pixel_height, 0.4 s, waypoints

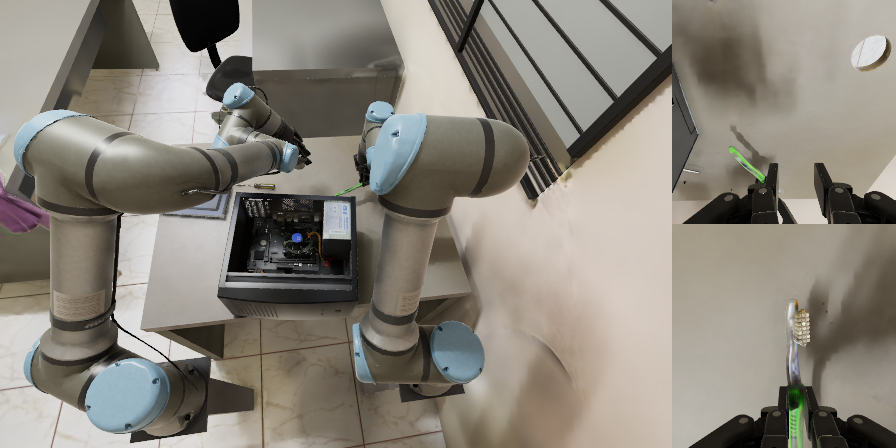R 156 900 693, 1 100 0, 50 0 -87, 15. L -45 819 720, 57 82 8, -13 -1 99, 32. Camera 980, 6 87 50, 100 -6 0

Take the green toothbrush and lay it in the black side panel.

R333166120500537501485 L307158161500500500499
